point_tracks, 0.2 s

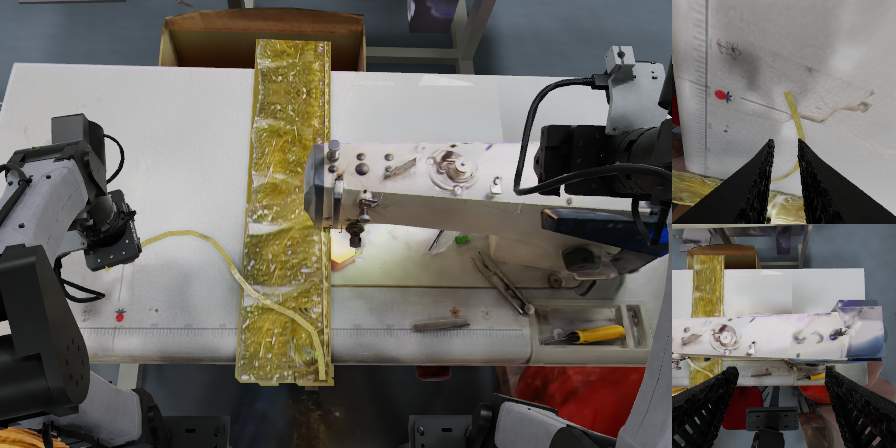R 266 -64 609, -3 -9 100, 100 3 3, 93. L -310 40 832, -5 39 92, -35 -87 36, 26. Camera 845, 4 -39 -92
0: (646.5, 161.8, 0.490)
1: (531.0, 162.4, 0.608)
2: (634.0, 166.0, 0.611)
10: (97.1, 217.8, 0.722)
11: (121.7, 237.0, 0.840)
12: (128.4, 265.0, 0.824)

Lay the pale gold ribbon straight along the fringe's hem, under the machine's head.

0: (647.3, 161.0, 0.489)
1: (531.2, 161.3, 0.607)
2: (635.4, 164.8, 0.610)
10: (94.1, 219.8, 0.725)
11: (118.2, 239.1, 0.843)
12: (126.3, 266.0, 0.827)
